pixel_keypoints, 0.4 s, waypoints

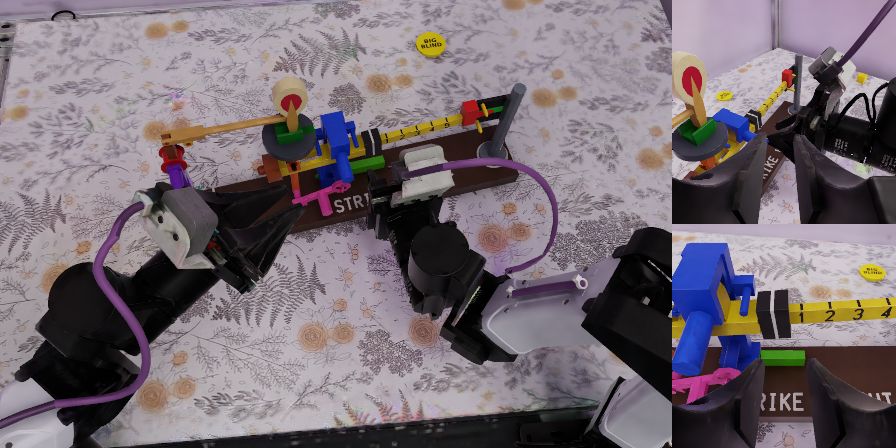R 63 -66 789, -25 -86 44, 97 -23 10, 33. L -53 -22 613, 73 -67 10, 66 67 -33, 20. Camera 813, -1 -42 -91

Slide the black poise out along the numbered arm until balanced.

R570527514524412513560399511 L356591500461491499434446502
